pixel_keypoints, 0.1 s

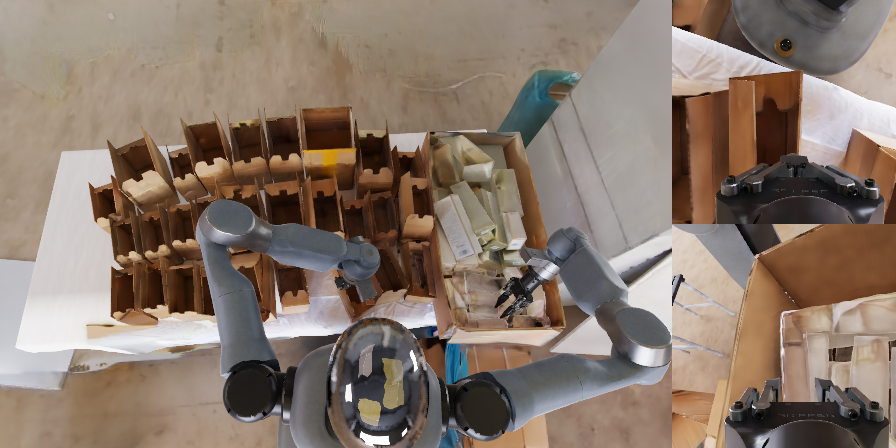R 510 271 1255, -40 73 56, -10 -64 76, 38. L 30 202 1299, -12 37 92, -92 31 -24, 0. Camera 1440, 0 -39 -92

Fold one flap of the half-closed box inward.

R685592511665640508658623504 L508585494501600495507597495
